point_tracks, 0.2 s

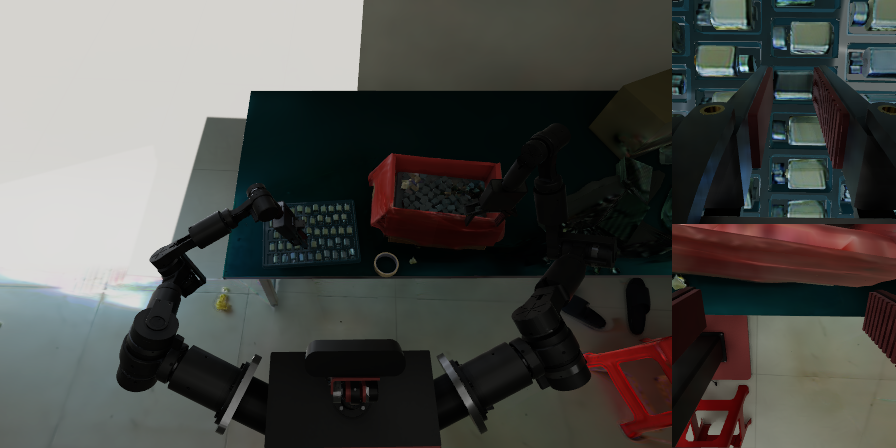R 460 -1 1214, -1 46 89, 100 0 1, 86. L -118 62 1413, 31 43 85, 9 87 -48, 25. Camera 1301, 1 -48 -88
0: (495.4, 204.4, 1.107)
1: (464.4, 223.6, 1.213)
2: (497.6, 223.7, 1.214)
10: (290.6, 227.1, 1.312)
11: (304.3, 246.4, 1.403)
12: (303.7, 235.5, 1.424)

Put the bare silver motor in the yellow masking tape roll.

0: (495.4, 204.4, 1.107)
1: (464.4, 223.5, 1.213)
2: (497.6, 223.7, 1.214)
10: (290.7, 227.1, 1.312)
11: (304.2, 245.7, 1.404)
12: (303.7, 236.1, 1.423)
